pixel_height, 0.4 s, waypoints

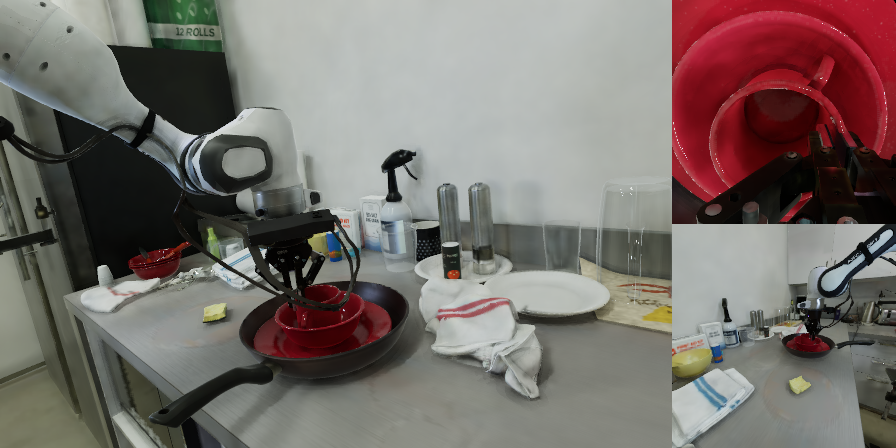R -111 284 680, 0 100 0, -98 0 -19, 5. Camera 373, -3 21 98, 99 14 0

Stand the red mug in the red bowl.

R297305083500500499499
